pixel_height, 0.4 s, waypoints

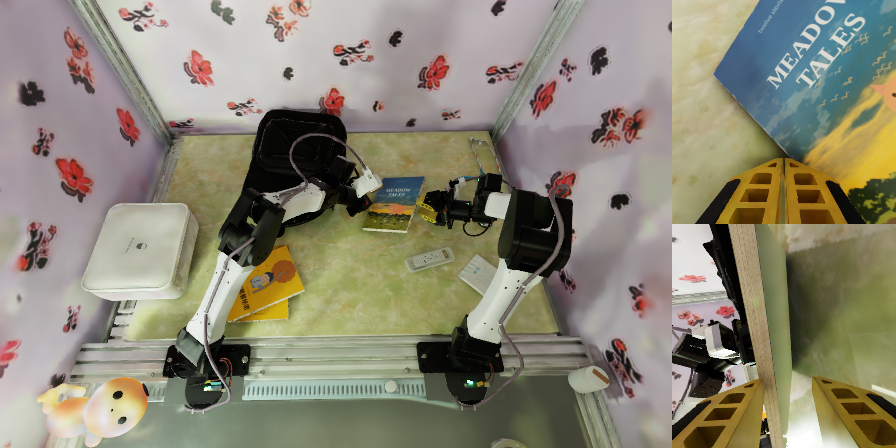R 251 782 518, -86 37 36, 34 93 -17, 33. L 106 834 571, 69 67 28, 38 -1 -92, 0. Camera 846, 0 86 51, 100 0 0

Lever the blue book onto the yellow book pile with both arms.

R411203085502496509505 L375208008496507499500
